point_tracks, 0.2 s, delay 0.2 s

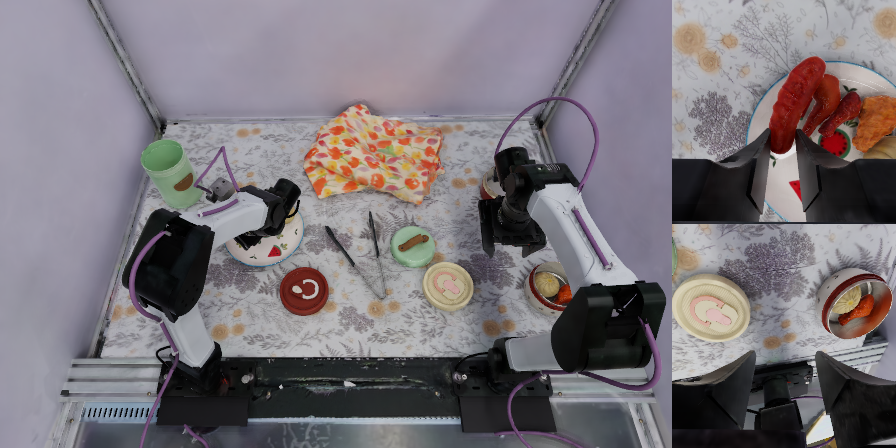R 356 54 872, 20 35 91, 98 -6 -20, 63. L -231 24 1006, -64 1 76, 53 -71 46, 24. Camera 937, -2 -52 -86
0: (518.5, 230.3, 0.762)
1: (486.4, 250.6, 0.880)
2: (528.4, 248.9, 0.863)
10: (265.5, 234.1, 0.914)
11: (245.6, 227.3, 1.016)
12: (233.8, 240.6, 0.996)

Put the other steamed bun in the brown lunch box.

0: (498.8, 221.9, 0.750)
1: (458.1, 239.1, 0.871)
2: (508.9, 227.5, 0.864)
10: (249.3, 222.7, 0.867)
11: (234.9, 216.1, 0.973)
12: (227.8, 221.0, 0.965)
